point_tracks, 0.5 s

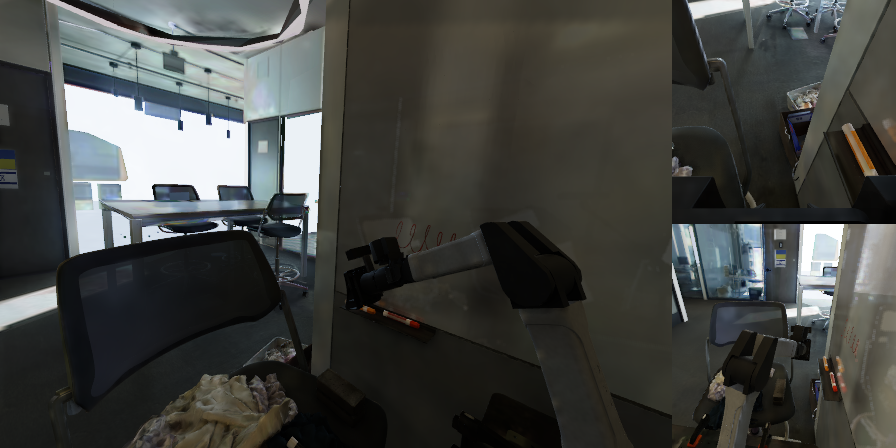R 50 233 776, -56 37 74, 76 -12 64, 35. Camera 537, 5 -99 -15
0: (382.5, 298.5, 0.688)
1: (346.5, 308.8, 0.759)
2: (360.4, 302.7, 0.794)

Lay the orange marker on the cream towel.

0: (385.7, 286.1, 0.752)
1: (352.9, 296.3, 0.826)
2: (365.9, 290.8, 0.860)
